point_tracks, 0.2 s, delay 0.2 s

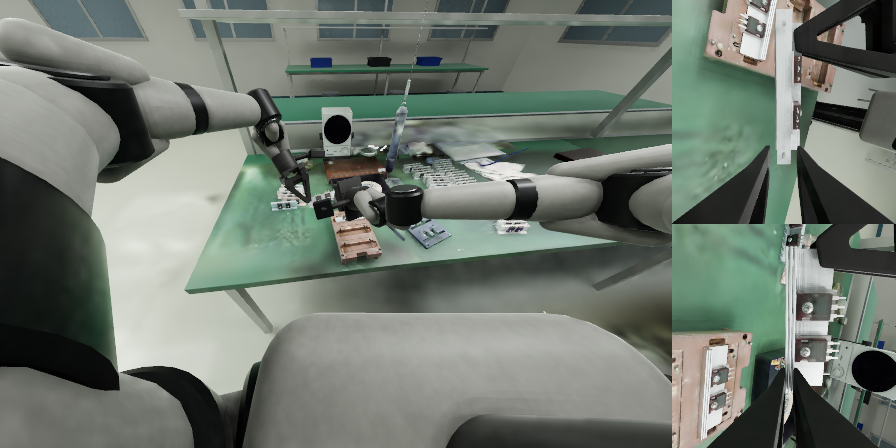R 4 -72 551, -46 -9 88, -24 -94 -23, 5. L -84 -73 538, 47 83 30, 35 14 -93, 19. Base. Camera 475, 0 -70 -72
0: (361.1, 198.5, 0.446)
1: (338.4, 203.7, 0.554)
2: (336.2, 195.3, 0.548)
10: (283.3, 159.6, 0.502)
11: (308.2, 198.7, 0.520)
12: (305.3, 198.5, 0.556)
base: (0.000, 0.000, 0.000)

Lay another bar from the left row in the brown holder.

0: (363.2, 199.3, 0.447)
1: (340.3, 205.6, 0.555)
2: (338.7, 199.0, 0.552)
10: (273.9, 148.9, 0.500)
11: (298.5, 189.1, 0.524)
12: (296.4, 188.6, 0.560)
